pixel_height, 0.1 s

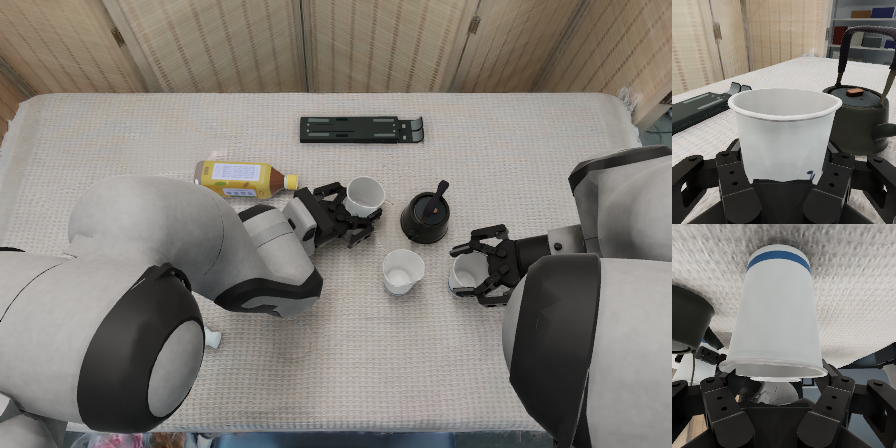R 217 767 236, -84 54 1, -2 -1 -100, 62. L 62 818 398, 81 25 54, 56 0 -83, 58. Camera 856, 0 92 39, 100 0 0

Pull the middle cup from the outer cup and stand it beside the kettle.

R459270086501500501501 L367202039500500500499
